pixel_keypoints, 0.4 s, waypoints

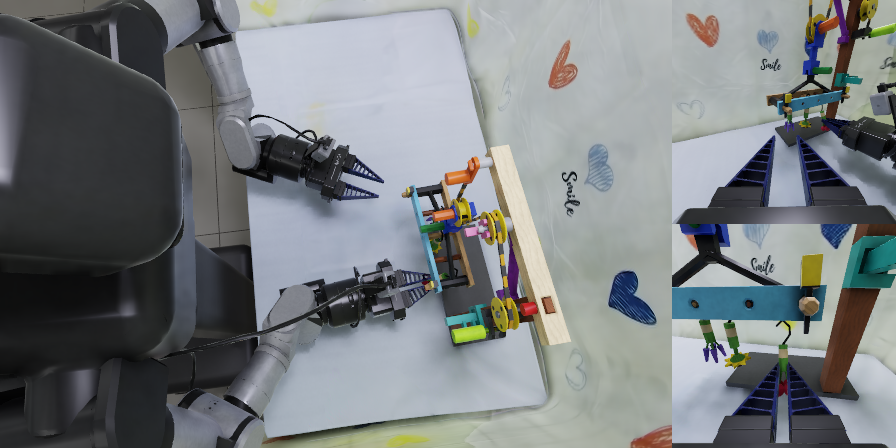R 204 117 882, 97 -25 8, 26 91 -31, 12. L 85 -75 879, 94 31 -12, -33 90 -30, 33. Camera 970, 0 -27 -96

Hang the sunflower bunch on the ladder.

R543605500596575498599589502 L486413506534458501544420501
